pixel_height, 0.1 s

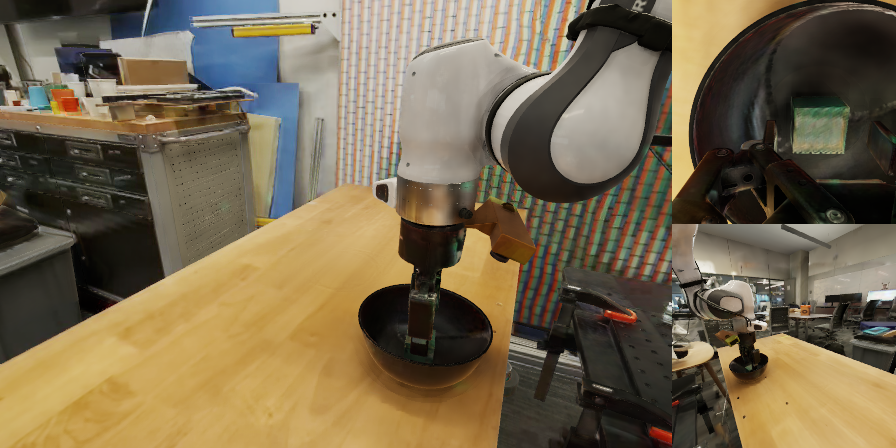R 116 314 388, 1 100 -1, -30 -1 -95, 66. Camera 355, 0 38 93, 100 -1 0

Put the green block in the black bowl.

R429282119501500501518
